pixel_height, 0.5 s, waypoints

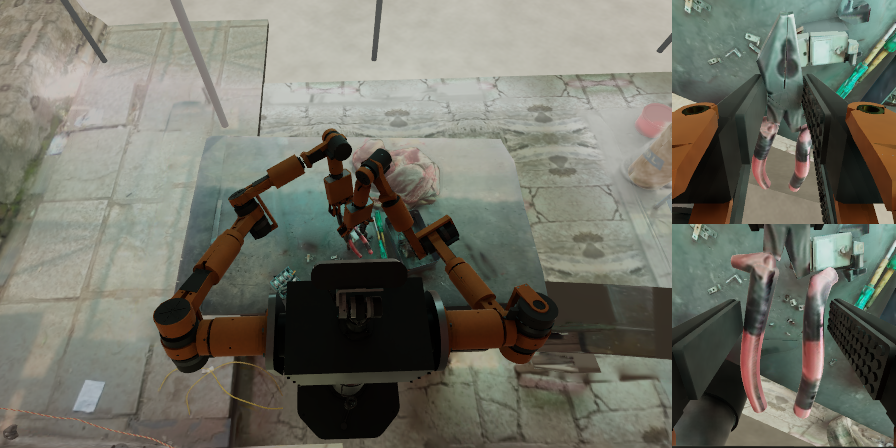R 49 1133 539, -6 100 -5, 85 7 52, 56. L 18 1134 593, 12 94 -33, 85 7 52, 24. Camera 1322, -1 89 46, 100 1 0

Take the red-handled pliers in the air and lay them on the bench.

R354233202501499500516 L344221188500500500476
